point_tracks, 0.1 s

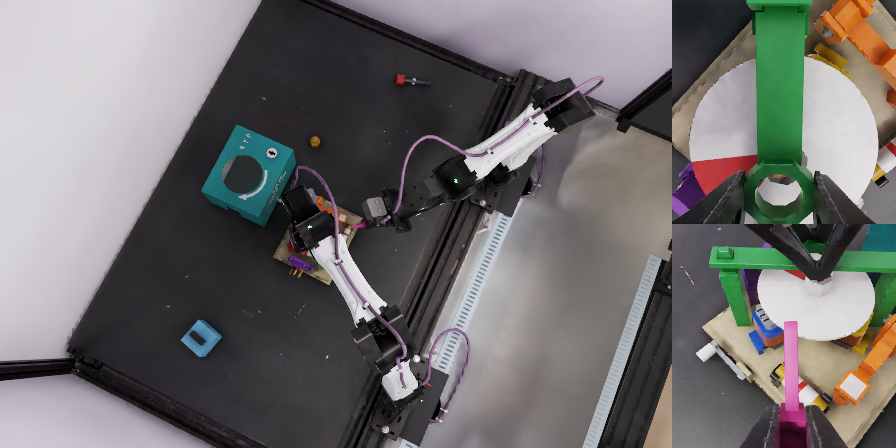R 74 -1 1273, -78 37 50, -31 -93 20, 9. L -56 24 1286, -8 4 100, 95 -30 9, 28. Camera 1369, 0 -22 -98
0: (411.5, 203.3, 1.213)
1: (369.8, 229.2, 1.270)
2: (365.7, 217.6, 1.276)
10: (314.2, 232.7, 1.166)
11: (321.9, 231.1, 1.288)
12: (302.6, 237.2, 1.284)

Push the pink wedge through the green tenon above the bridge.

0: (411.4, 203.3, 1.213)
1: (369.1, 227.4, 1.271)
2: (366.3, 219.4, 1.275)
10: (314.3, 236.7, 1.170)
11: (316.3, 233.5, 1.290)
12: (308.3, 236.1, 1.289)
